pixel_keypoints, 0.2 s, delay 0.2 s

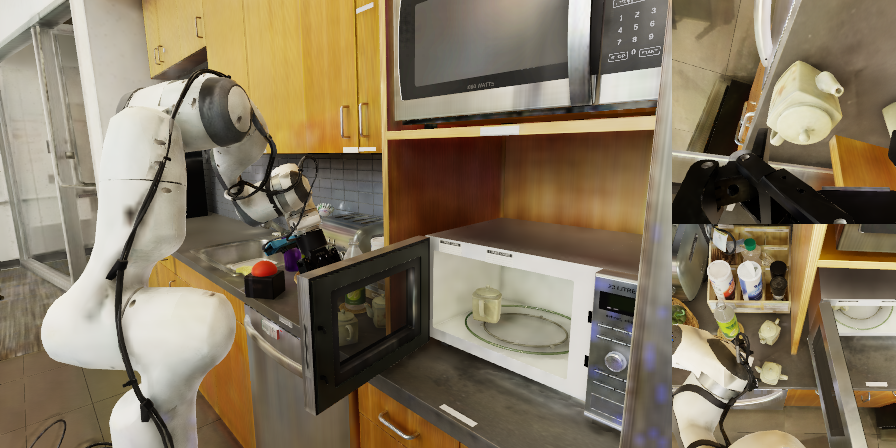R -13 174 1102, 36 93 -7, 57 -16 81, 86. Camera 504, -4 -98 -19

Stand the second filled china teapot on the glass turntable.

R475546555479610533511593520
